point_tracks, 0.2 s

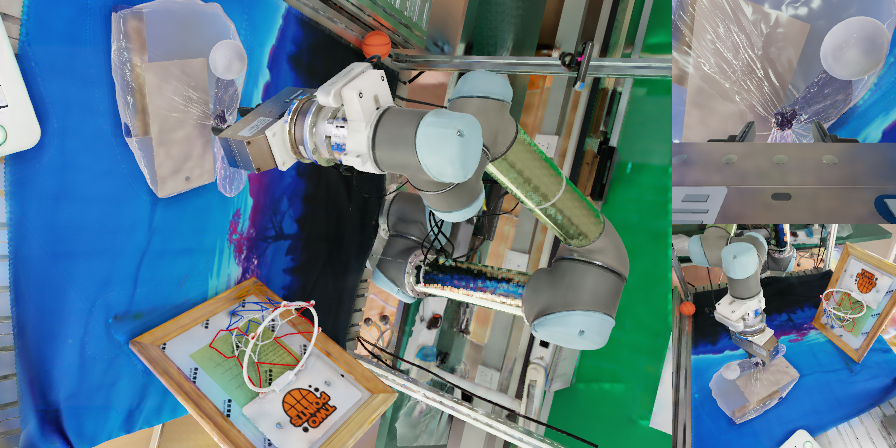R -157 -153 736, -79 -21 58, 57 -60 56, 52. Camera 661, 78 20 -59
0: (290.0, 130.3, 0.667)
1: (215.0, 134.5, 0.716)
2: (247.7, 111.5, 0.756)

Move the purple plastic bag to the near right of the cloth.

0: (283.7, 128.8, 0.674)
1: (209.9, 133.5, 0.724)
2: (242.3, 110.9, 0.764)
